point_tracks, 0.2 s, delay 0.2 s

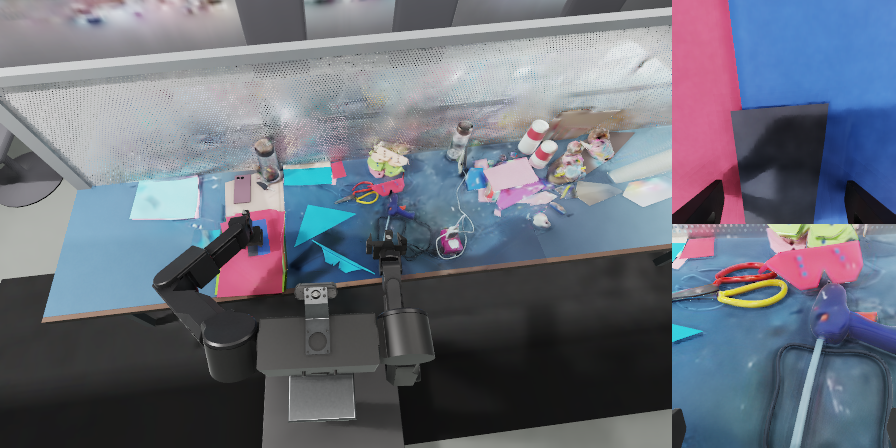R 183 45 1376, -2 -65 76, 100 -4 -1, 99. L -328 84 1433, 6 48 87, 99 -15 1, 62. Camera 1314, -2 -48 -88
0: (388.6, 259.0, 1.285)
1: (368.6, 236.6, 1.376)
2: (400.2, 235.2, 1.375)
10: (244.2, 231.1, 1.328)
11: (263.0, 243.8, 1.433)
12: (242.4, 246.9, 1.432)

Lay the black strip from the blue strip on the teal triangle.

10: (244.0, 231.1, 1.332)
11: (260.5, 244.0, 1.437)
12: (244.4, 246.4, 1.436)
